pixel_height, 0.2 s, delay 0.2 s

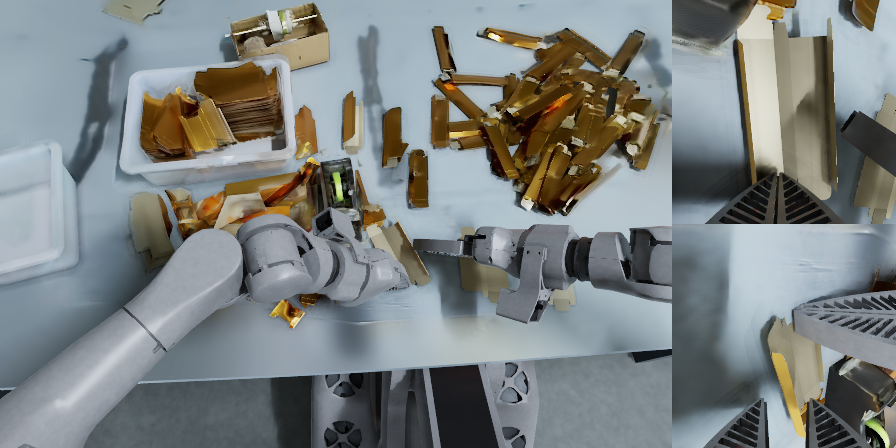R 148 707 285, -67 65 35, -73 -67 -15, 27. L 107 735 230, 55 82 16, 77 -57 27, 0. Camera 748, -1 91 42, 100 1 0

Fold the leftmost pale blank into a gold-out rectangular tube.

R427253039500501500499 L403289014500518500500
